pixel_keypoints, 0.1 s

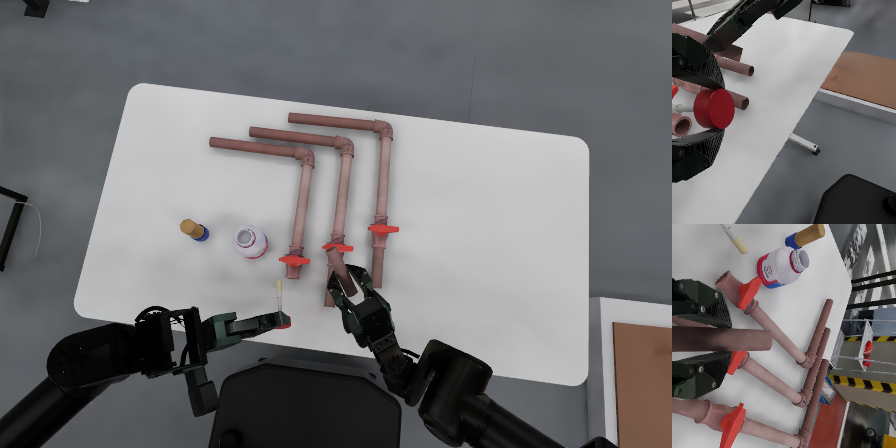R 12 101 850, -37 -60 71, 89 -44 10, 25. L -113 202 837, 72 2 70, -65 40 65, 42. Camera 964, 0 -21 -98

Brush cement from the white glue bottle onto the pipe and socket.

R530636500501575501510568499 L386655491439640468443634500
